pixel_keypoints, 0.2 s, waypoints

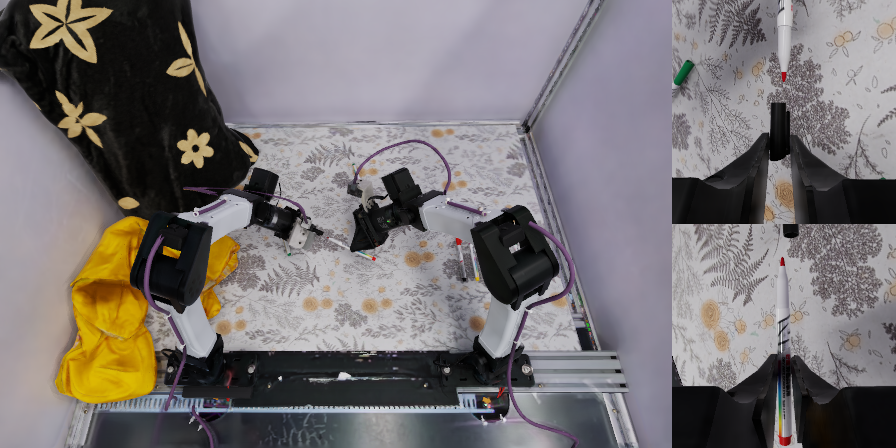R 46 51 1002, -78 30 55, 41 -42 81, 9. L -63 15 1030, 80 30 52, -38 92 5, 13. Camera 972, -2 -50 -87

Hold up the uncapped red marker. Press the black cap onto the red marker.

R560510500517533504519528496 L434486497474513497477503497
